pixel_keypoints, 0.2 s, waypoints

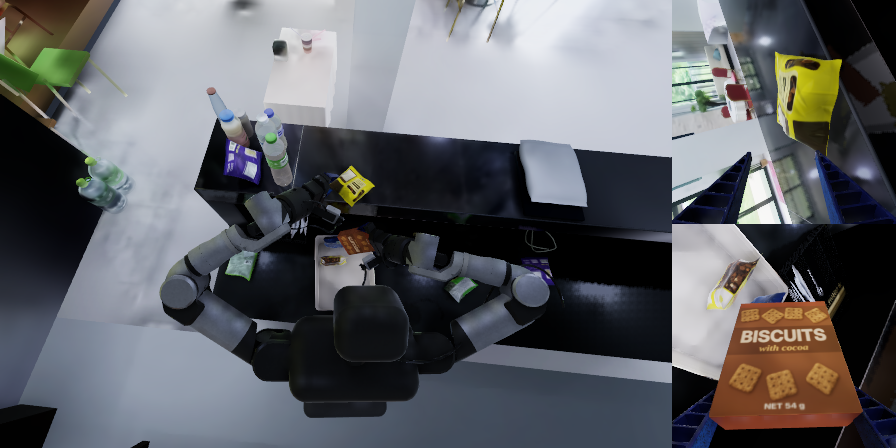R 108 58 1044, -56 -7 83, -49 -78 -39, 96. L -8 -129 900, 62 -38 69, -37 64 67, 61. Camera 1281, 1 -36 -93

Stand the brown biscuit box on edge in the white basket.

R551529500535538498522507502 L473458499493455503503425496
